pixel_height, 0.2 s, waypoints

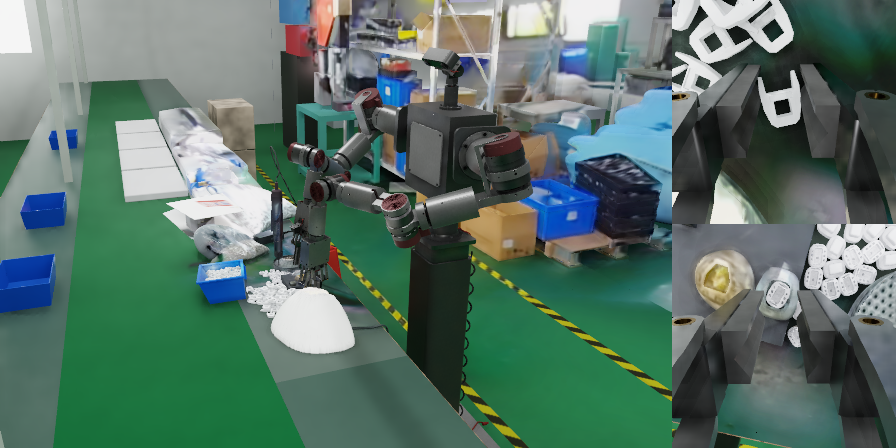R -120 806 1840, -17 98 -11, -57 -1 82, 19. L -73 852 1681, -7 99 8, 76 0 66, 22. Camera 869, 0 34 94, 100 0 0

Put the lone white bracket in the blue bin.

R299262063500500500499 L312297017500500500492
